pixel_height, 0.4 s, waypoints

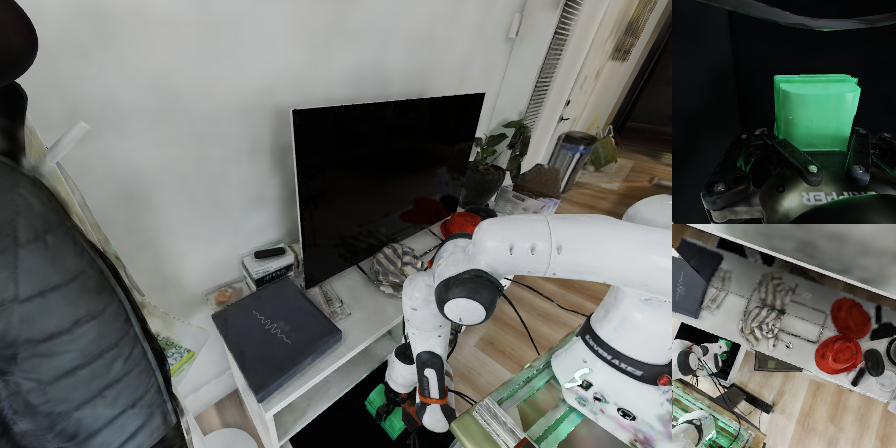R 212 1040 461, -2 100 0, -78 -1 -62, 77. Camera 1222, 1 52 85, 100 -2 0

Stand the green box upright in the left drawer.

R391412180499501497461
